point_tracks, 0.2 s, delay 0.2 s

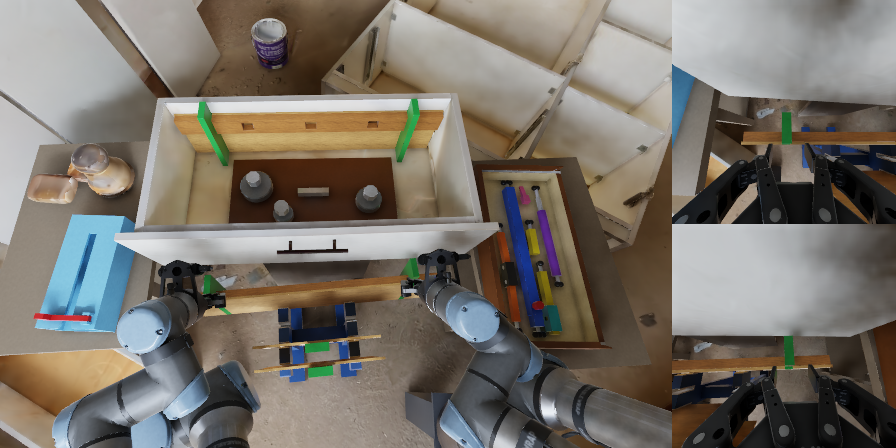R 214 145 881, -6 -4 100, 100 -7 5, 53. L -321 184 850, -5 7 100, 100 -8 6, 52. Camera 1476, 2 -37 -93
0: (435.7, 291.6, 0.761)
1: (405.6, 281.8, 0.879)
2: (433.4, 279.5, 0.882)
10: (188.0, 306.6, 0.731)
11: (221.2, 296.9, 0.852)
12: (191.5, 299.5, 0.848)

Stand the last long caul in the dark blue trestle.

0: (440.5, 294.7, 0.731)
1: (408.9, 284.1, 0.849)
2: (437.3, 281.8, 0.853)
10: (182.8, 309.1, 0.702)
11: (217.8, 298.4, 0.823)
12: (187.1, 301.1, 0.819)
